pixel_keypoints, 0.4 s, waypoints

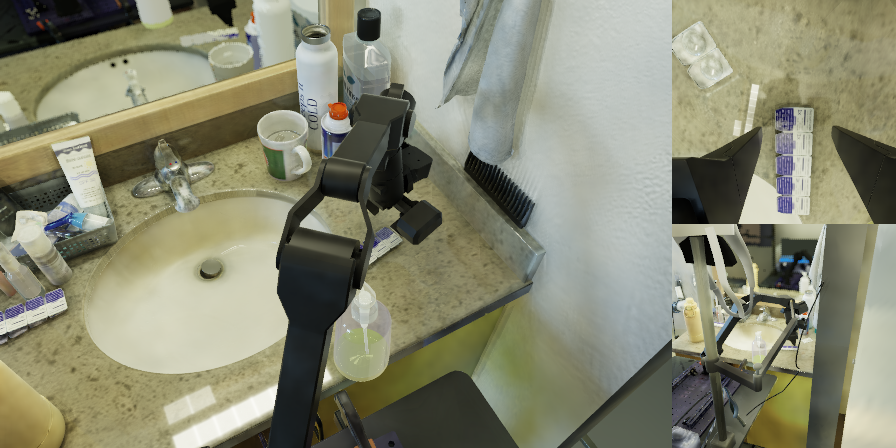R 87 -5 871, 15 54 83, 65 58 -49, 60. Camera 725, -1 -64 -77

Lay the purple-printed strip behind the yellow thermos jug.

R547456542535495538568540536
